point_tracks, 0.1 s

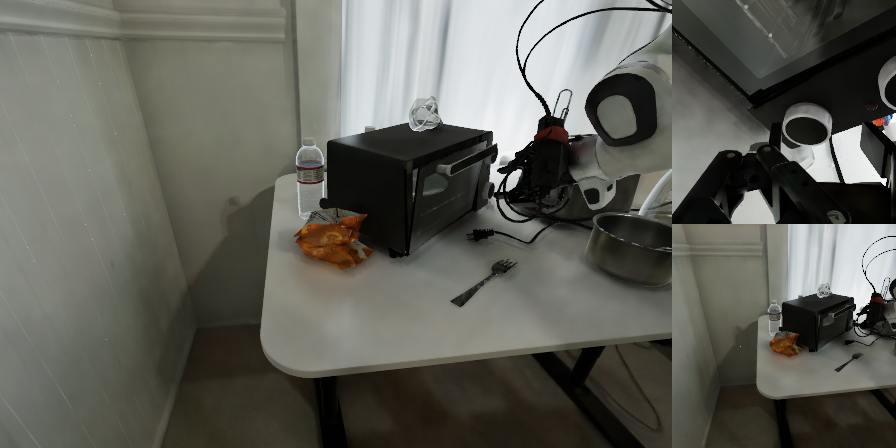R 385 -94 767, -44 12 89, 25 -94 25, 59. Camera 366, 1 -89 -46
0: (553.1, 170.0, 0.661)
1: (498.3, 199.1, 0.758)
2: (502.4, 168.7, 0.777)

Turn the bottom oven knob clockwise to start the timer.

0: (553.8, 175.6, 0.665)
1: (500.4, 204.0, 0.764)
2: (504.1, 172.9, 0.782)
